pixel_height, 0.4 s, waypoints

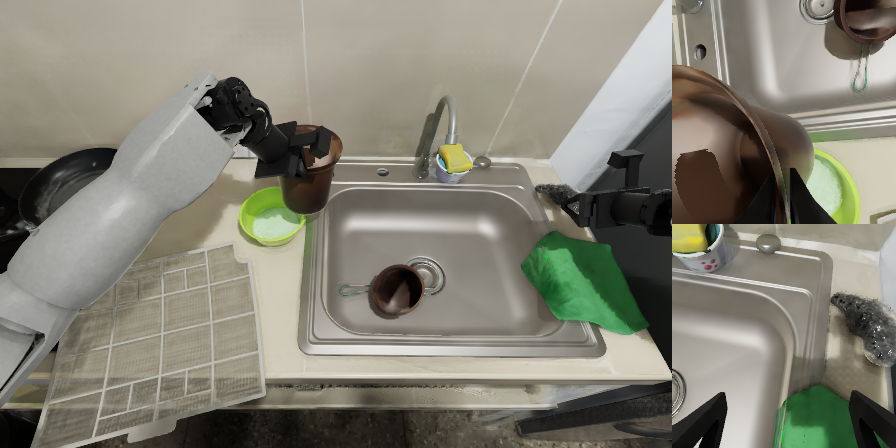R 523 535 439, -11 70 71, 99 0 16, 74. L -60 468 452, 45 87 20, -13 28 -95, 8. Base. Head 0 54. Camera 712, 1 81 58, 100 -1 0

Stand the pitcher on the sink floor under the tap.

R583203177500500500501 L370192203501504499493 B500500500 E500500
